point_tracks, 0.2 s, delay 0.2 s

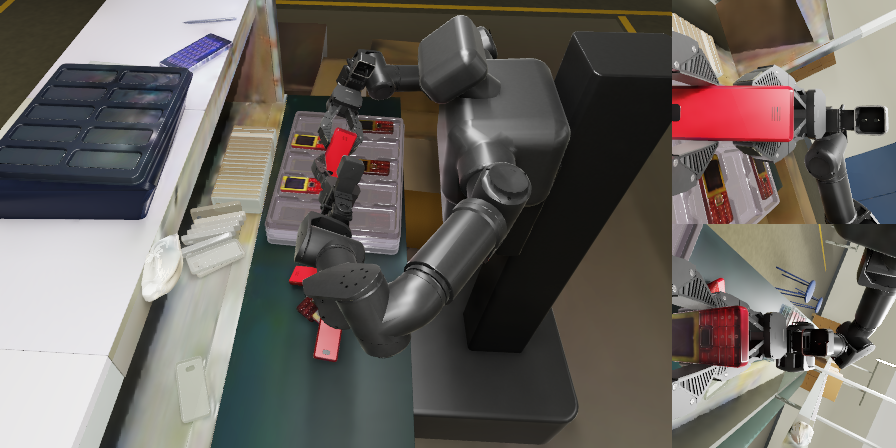R 8 -191 1194, -9 87 -48, -93 -25 -28, 55. L -6 -150 1200, -9 -58 81, 92 26 29, 55. Camera 1032, 0 -65 -76
0: (343.5, 109.9, 1.252)
1: (353.3, 151.1, 1.204)
2: (325.1, 142.1, 1.184)
10: (338.3, 189.1, 1.103)
11: (347.7, 168.2, 1.211)
12: (319.7, 159.3, 1.189)

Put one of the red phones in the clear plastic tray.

0: (343.8, 110.1, 1.251)
1: (350.6, 150.4, 1.201)
2: (328.7, 143.4, 1.185)
10: (338.3, 189.1, 1.103)
11: (352.8, 169.9, 1.215)
12: (314.2, 157.6, 1.185)
